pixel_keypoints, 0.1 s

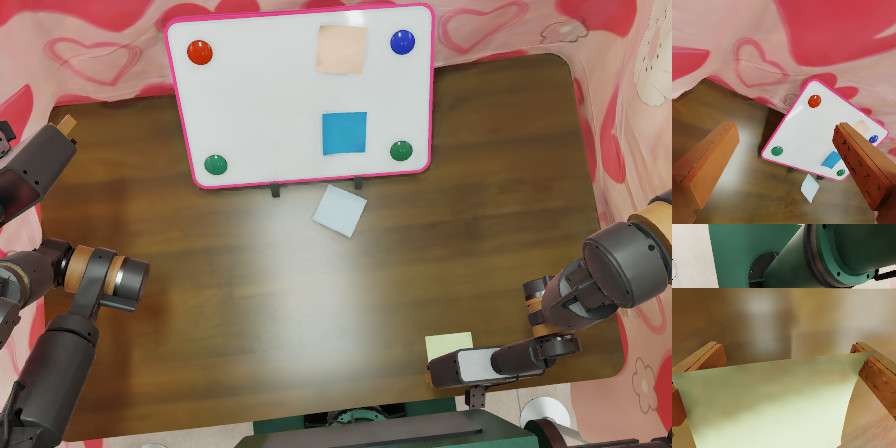R 188 246 1047, -32 33 89, -94 1 -34, 70. L -351 -109 791, 11 -63 77, 82 -38 -43, 53. Camera 1132, 0 -17 -98

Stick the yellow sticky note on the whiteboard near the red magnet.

R649704502630716500587717505 L168454500235350501200387499
